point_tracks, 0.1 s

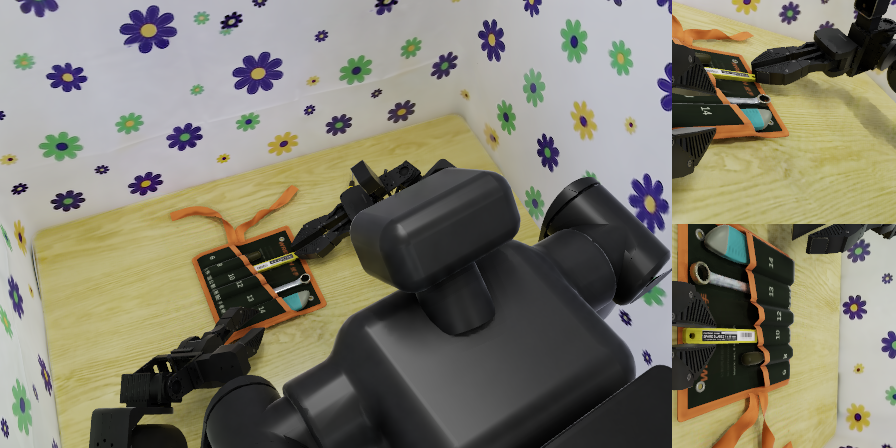R -69 50 1305, -83 54 15, -39 -75 54, 14. L -148 176 1167, 42 -30 86, 28 94 19, 28. Camera 1108, 0 -59 -81
0: (351.3, 216.1, 1.286)
1: (304.2, 255.8, 1.295)
2: (297.9, 242.4, 1.314)
10: (213.3, 355.1, 1.064)
11: (256.4, 335.8, 1.171)
12: (248.3, 310.9, 1.162)

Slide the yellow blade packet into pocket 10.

0: (336.1, 221.2, 1.278)
1: (287.5, 258.4, 1.291)
2: (283.9, 250.6, 1.301)
10: (213.3, 355.1, 1.064)
11: (256.6, 336.2, 1.171)
12: (248.2, 310.6, 1.162)
